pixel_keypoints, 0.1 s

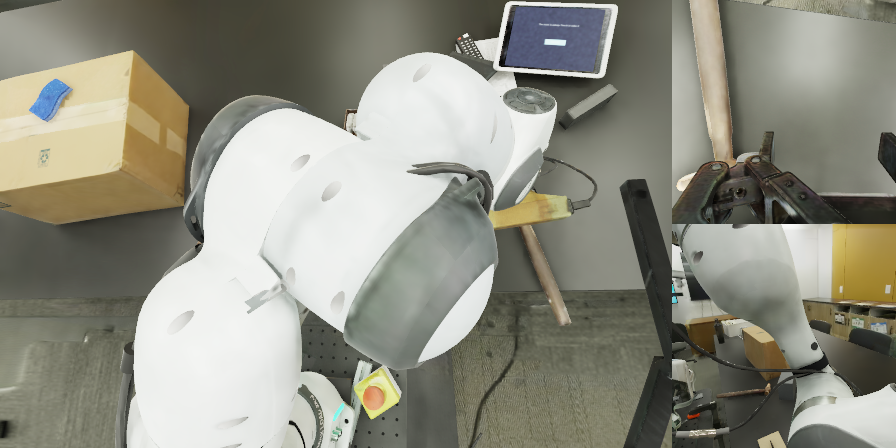R 340 -3 807, 19 50 85, -98 16 13, 77. Camera 954, -20 -28 -94

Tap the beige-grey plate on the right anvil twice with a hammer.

R692450499701491500658503498
